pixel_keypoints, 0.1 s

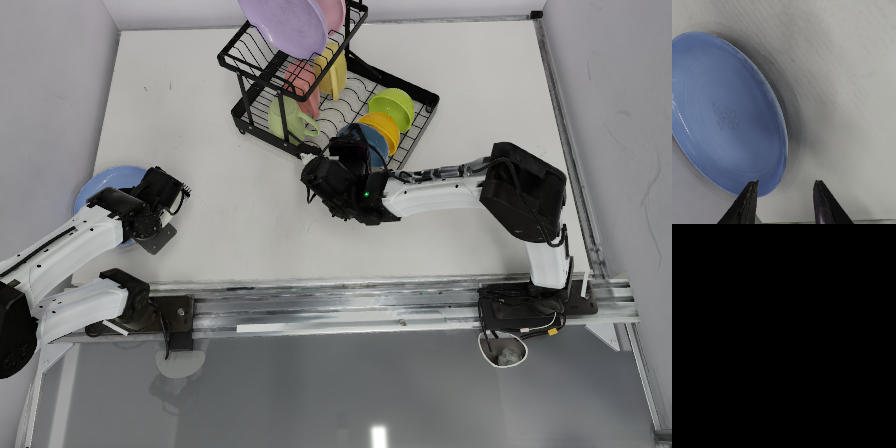R 37 -185 975, 12 -83 54, 19 55 81, 7. L -389 8 1026, -31 6 95, 70 69 18, 39. Camera 1009, -2 -40 -92

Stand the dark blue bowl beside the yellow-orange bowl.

R509431509516353507518363501 L310502515327522514303491513
